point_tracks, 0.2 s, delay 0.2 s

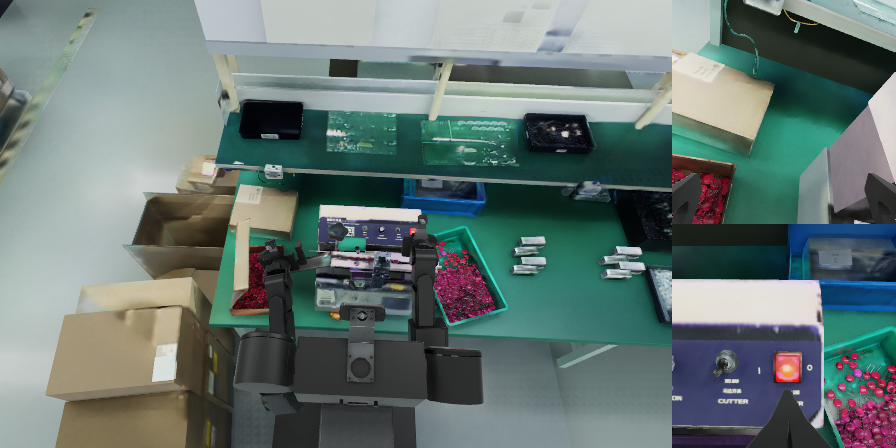R 255 40 1341, 2 -36 93, 100 4 -1, 0. L -168 74 1372, 4 -62 78, 96 -21 -21, 99. Camera 1502, 1 -51 -86
0: (421.0, 251.9, 1.228)
1: (411.7, 236.2, 1.341)
2: (417.9, 236.5, 1.340)
10: (280.0, 272.1, 1.279)
11: (302.0, 242.7, 1.360)
12: (268.5, 249.7, 1.385)

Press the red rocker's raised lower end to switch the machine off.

0: (420.5, 249.0, 1.241)
1: (411.2, 233.6, 1.353)
2: (417.4, 233.9, 1.353)
10: (279.2, 272.0, 1.278)
11: (301.3, 242.6, 1.359)
12: (267.8, 249.6, 1.384)
